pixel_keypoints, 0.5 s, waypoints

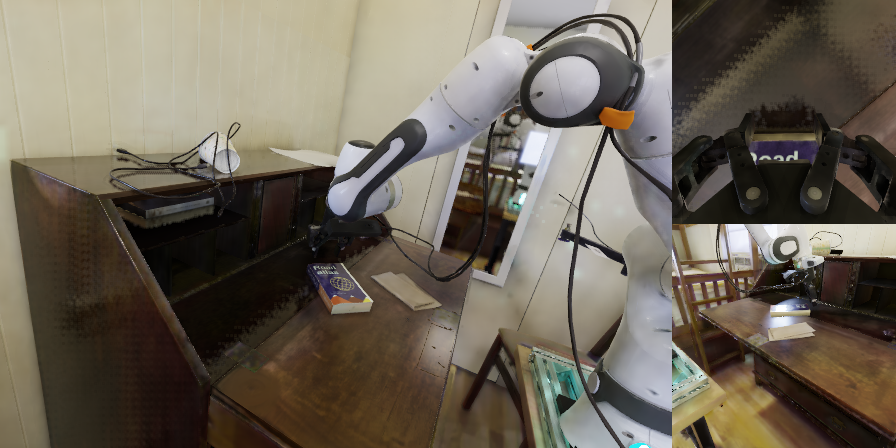R -31 85 940, -27 78 57, 91 1 41, 64. Camera 428, 17 -93 -32

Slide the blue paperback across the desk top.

R498510514472558511502556515
